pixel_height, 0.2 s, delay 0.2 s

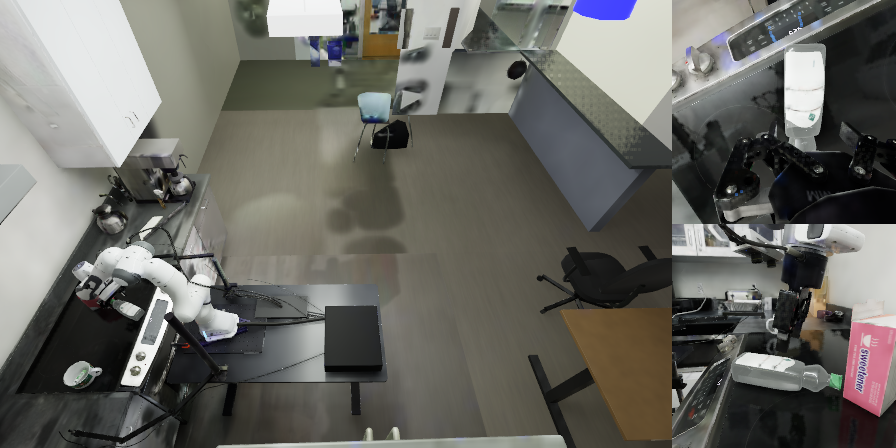R -1280 1782 960, 17 98 -7, -42 1 -91, 89. Camera 1877, 0 75 66, 100 0 0

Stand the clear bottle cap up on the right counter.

R126308034500499501500
